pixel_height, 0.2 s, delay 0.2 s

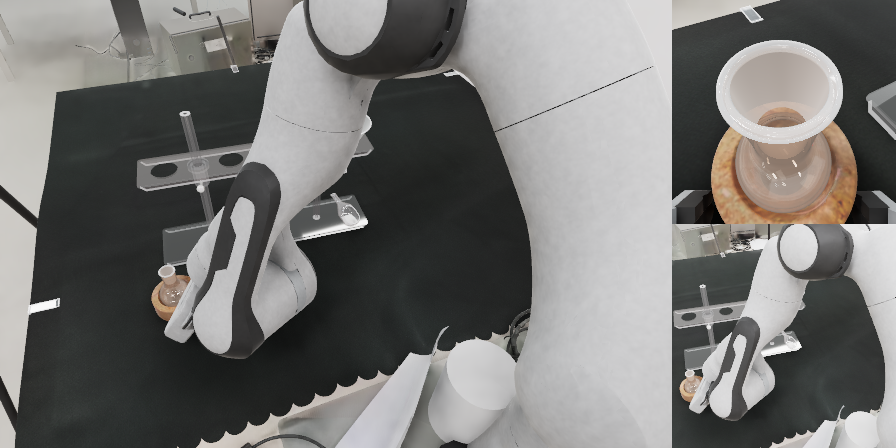R -235 634 447, -53 84 8, 17 1 99, 78. Camera 657, 2 71 71, 100 -3 0

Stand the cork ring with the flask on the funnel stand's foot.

R190298022501500501500
